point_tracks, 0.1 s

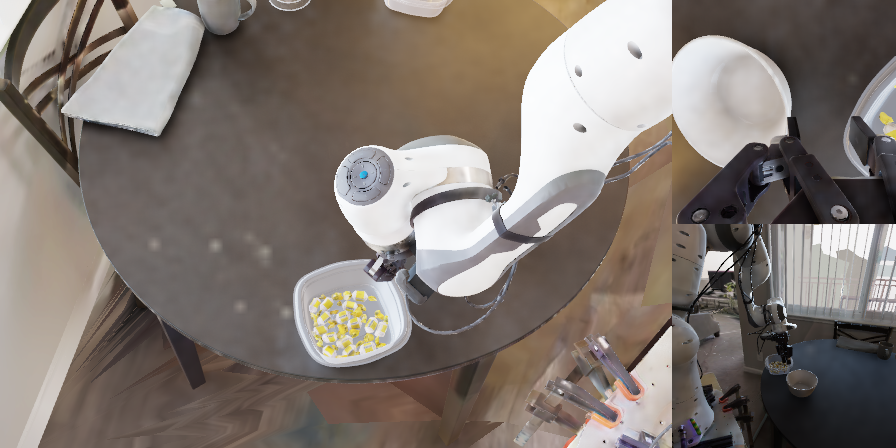R 117 50 1106, 25 31 92, -68 74 -6, 44. Camera 1082, 0 -53 -85
0: (398.2, 233.2, 0.995)
1: (425.6, 240.9, 1.107)
2: (397.8, 271.5, 1.104)

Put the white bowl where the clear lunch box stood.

0: (408.0, 225.2, 1.000)
1: (430.4, 232.8, 1.115)
2: (404.4, 264.1, 1.109)
